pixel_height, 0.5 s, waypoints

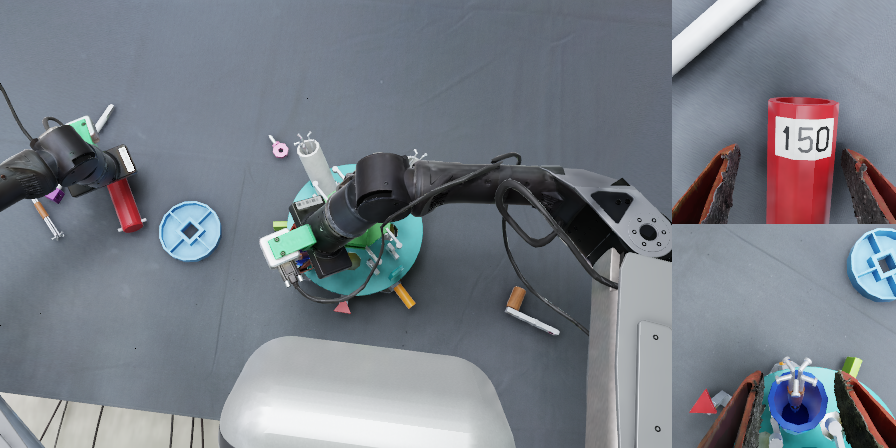R -52 861 191, -48 86 -15, -41 -7 91, 35. L -389 1002 356, -11 97 23, 91 1 41, 53. Camera 1027, 0 96 26, 100 0 0

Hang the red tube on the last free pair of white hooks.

R300253165500500500501 L114178018500501499501
